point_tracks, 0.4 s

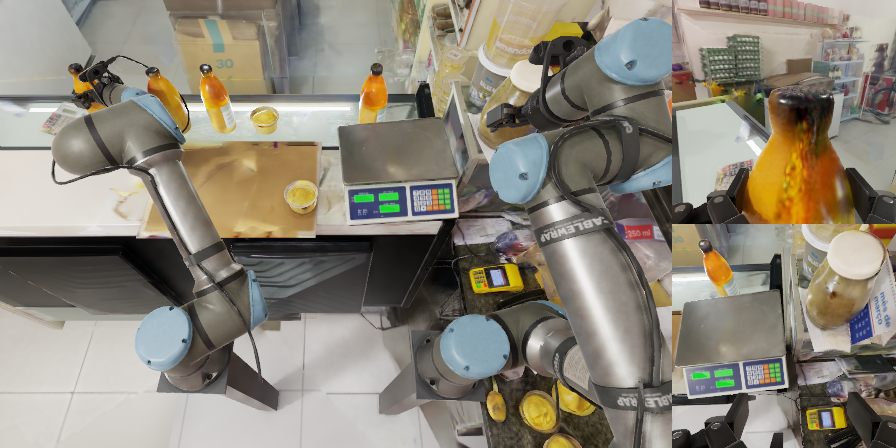R 353 -189 730, 3 1 100, 100 2 -3, 88. L -791 -435 1178, -81 -35 48, 56 -72 42, 85. Camera 956, 1 -51 -86
0: (549.1, 108.5, 0.610)
1: (488.0, 127.5, 0.731)
2: (543.3, 128.5, 0.729)
10: (106.4, 93.8, 1.121)
11: (100.6, 77.9, 1.200)
12: (72.9, 96.6, 1.156)

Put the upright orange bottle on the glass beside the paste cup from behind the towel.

10: (106.2, 93.9, 1.120)
11: (100.8, 77.8, 1.200)
12: (72.3, 96.9, 1.155)
